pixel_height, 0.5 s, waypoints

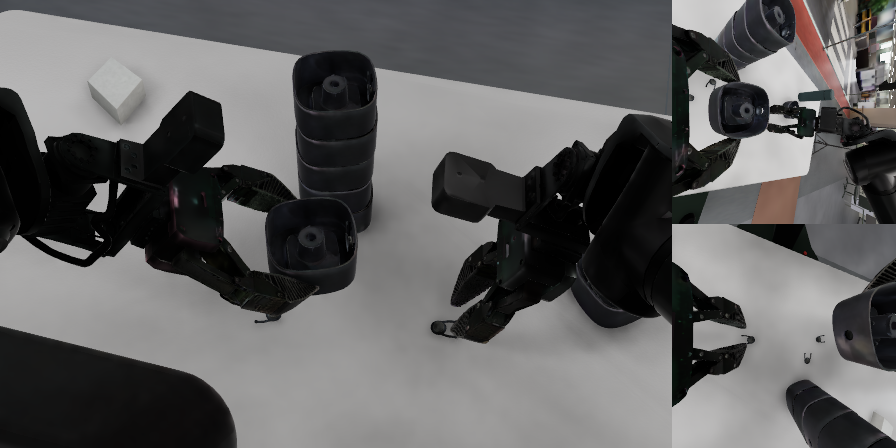R 127 902 506, -40 92 3, 10 1 99, 27. L -20 797 510, 80 58 11, 15 -1 -99, 81. Camera 951, 0 83 56, 100 0 0

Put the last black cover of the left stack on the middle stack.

R456311044500500501501 L331118240501498499459
